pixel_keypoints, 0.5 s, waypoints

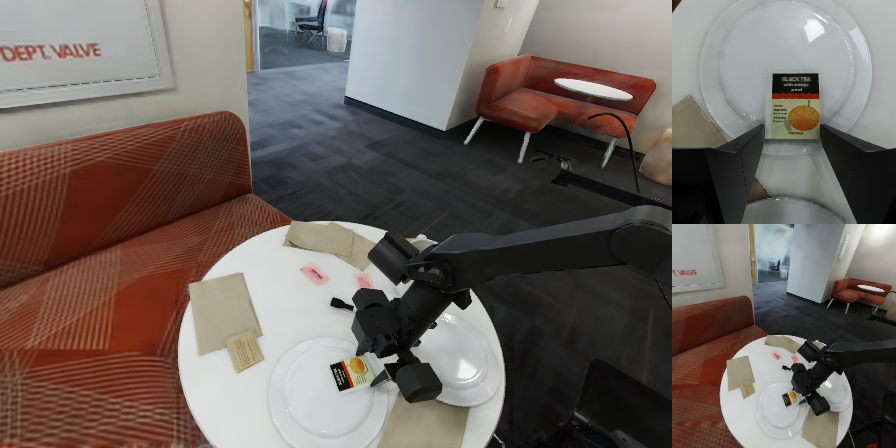R 55 233 533, -47 78 40, -37 -59 72, 49. Camera 522, 11 -79 -60

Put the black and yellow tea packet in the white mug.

R579624471545729476528675471
